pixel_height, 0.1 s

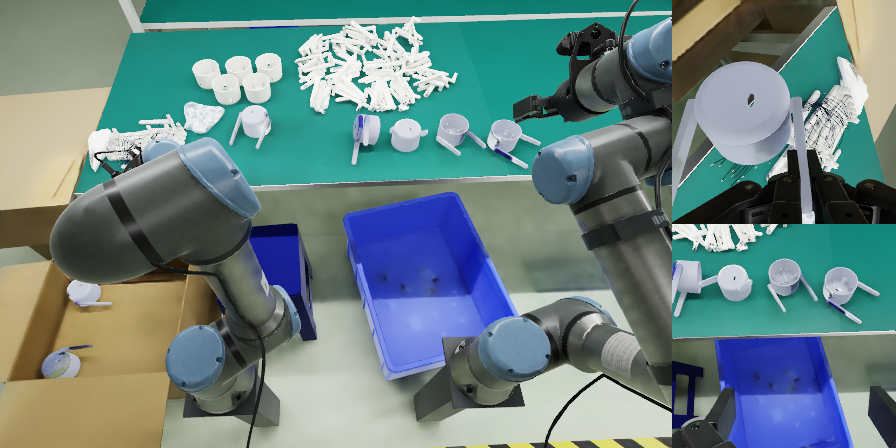R 390 567 581, -1 85 52, 100 0 2, 88. L -502 839 680, -52 71 47, -61 -69 38, 7. Camera 1005, -1 86 52, 100 1 0

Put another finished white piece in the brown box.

R541118439500500500501 L125197104484504511493
